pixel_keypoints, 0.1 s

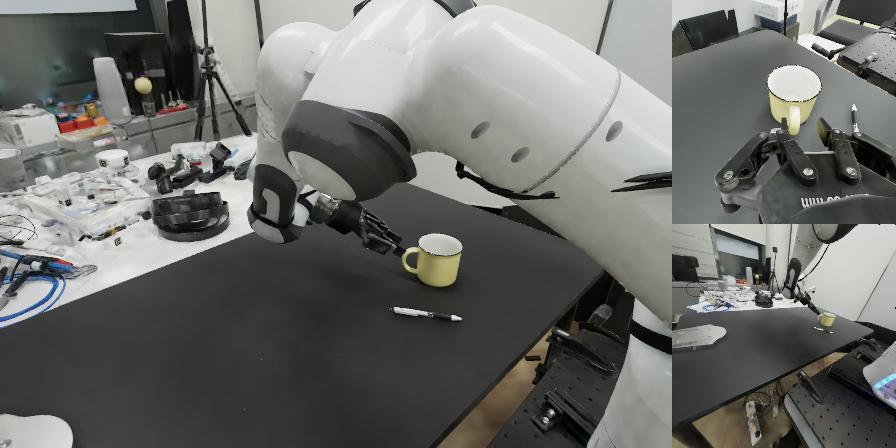R 131 45 926, 84 47 28, 4 45 -89, 45. Camera 559, 0 -88 -47

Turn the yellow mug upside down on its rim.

R517500514560528510565549518
